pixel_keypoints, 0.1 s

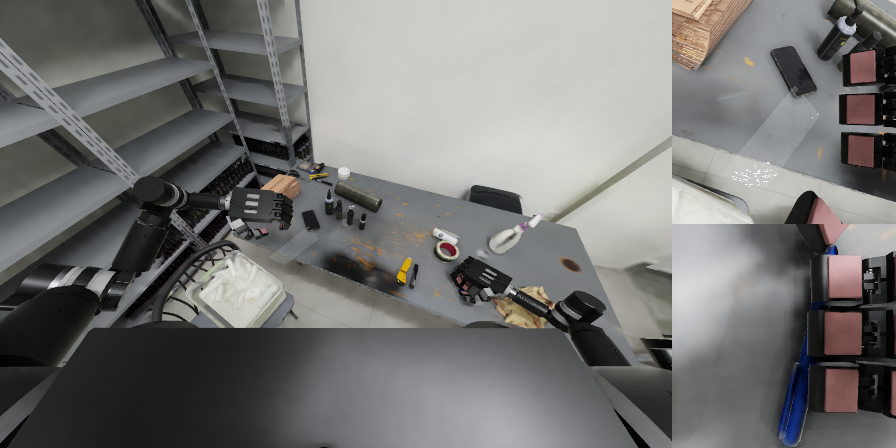R 565 301 869, -88 37 29, 12 -41 90, 10, tips -20 94 158, -30 99 130, -33 118 105, -34 139 83. L -247 17 735, 41 89 19, -66 44 -61, 52, tips -23 -98 157, -27 -151 165, -32 -172 141, -32 -191 113. Base. Camera 867, 1 -61 -79

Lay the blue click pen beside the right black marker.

R646585502619599505617596490t500500500i500500500m500500500r500500500 L422465500430512505444502495t500500500i500501500r500500500 B500500500
